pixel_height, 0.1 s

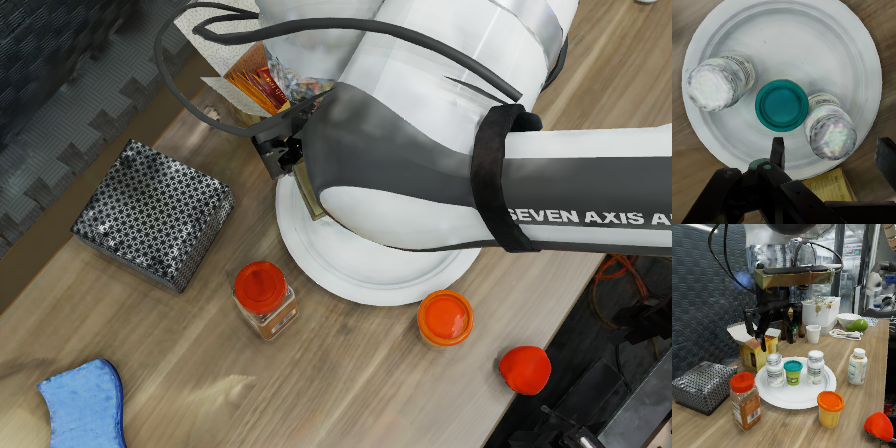R 4 617 274, 3 100 0, -91 3 -41, 65. Camera 736, 0 95 32, 100 0 0

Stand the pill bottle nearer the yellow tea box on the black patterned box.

R329153120500500503501
